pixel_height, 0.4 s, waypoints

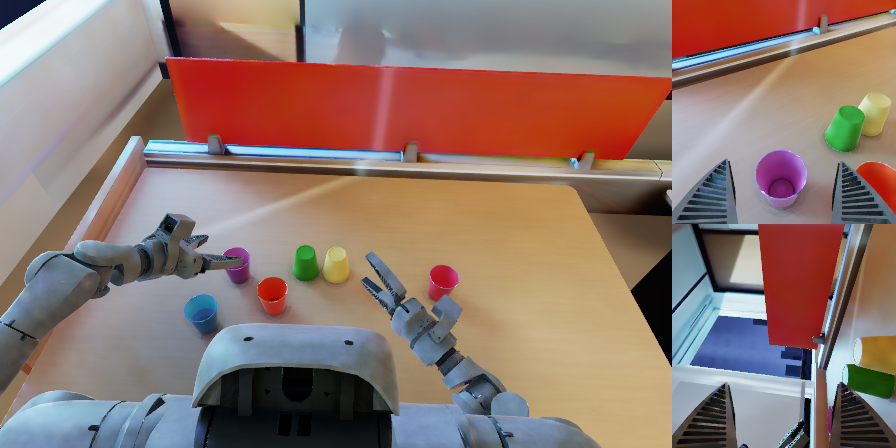R 98 758 554, -61 -11 79, 0 99 14, 107. L -256 800 638, 42 64 64, 83 2 -56, 107. Camera 959, 2 74 68, 100 -3 0

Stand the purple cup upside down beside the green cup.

R369270201500500500501 L219265117499495498502
